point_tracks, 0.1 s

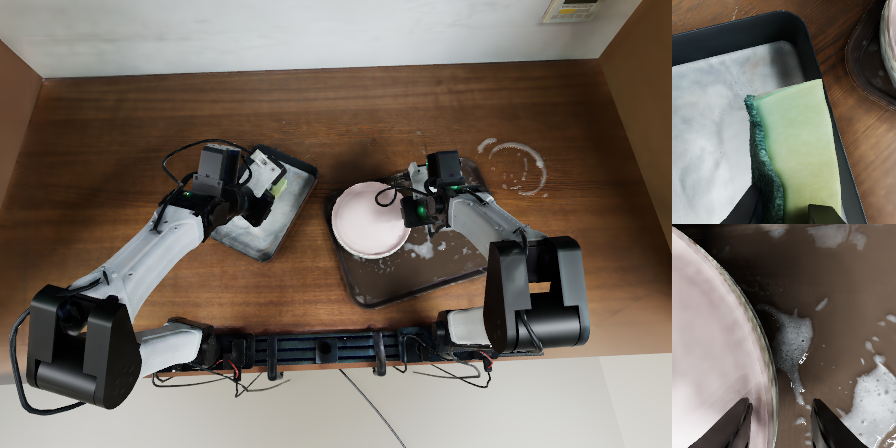R 176 -28 876, -19 4 98, 97 -18 19, 29. L -143 -57 808, 38 -13 91, 77 60 -24, 18. Camera 843, -1 -36 -93
0: (433.9, 207.8, 0.758)
1: (401.4, 214.0, 0.871)
2: (420.8, 210.4, 0.880)
10: (234.5, 201.7, 0.699)
11: (276.0, 202.6, 0.804)
12: (263.3, 192.4, 0.813)

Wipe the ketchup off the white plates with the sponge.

0: (445.0, 207.9, 0.756)
1: (412.5, 212.9, 0.871)
2: (432.3, 209.5, 0.879)
10: (234.8, 203.1, 0.736)
11: (269.3, 199.9, 0.847)
12: (257.7, 193.9, 0.852)
